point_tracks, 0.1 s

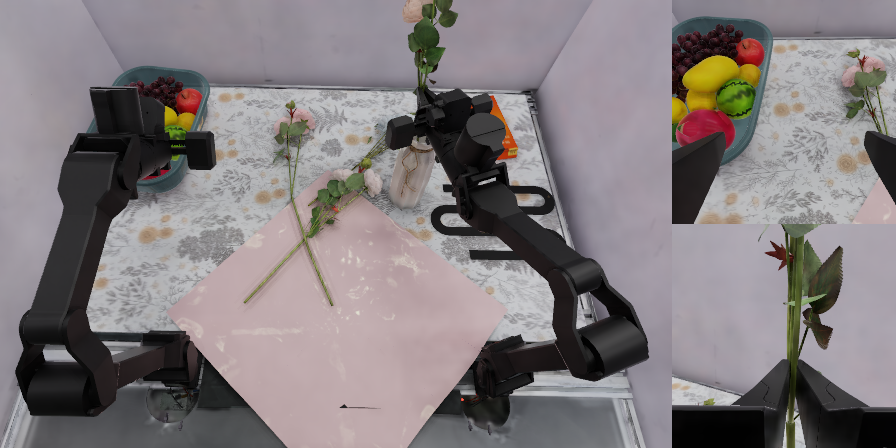R 156 -239 722, -31 -86 41, 95 -29 12, 2. L -296 -148 721, 0 -36 93, 100 2 1, 86. Camera 845, 1 -46 -89
0: (449.9, 144.1, 0.673)
1: (416.1, 94.5, 0.721)
2: (427.5, 91.4, 0.723)
10: (143.9, 156.3, 0.609)
11: (202.6, 143.3, 0.721)
12: (144.1, 142.2, 0.720)

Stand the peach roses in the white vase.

0: (447.1, 154.0, 0.694)
1: (415.0, 105.4, 0.743)
2: (424.8, 102.8, 0.745)
10: (143.8, 156.3, 0.609)
11: (202.6, 143.2, 0.721)
12: (144.1, 142.1, 0.720)
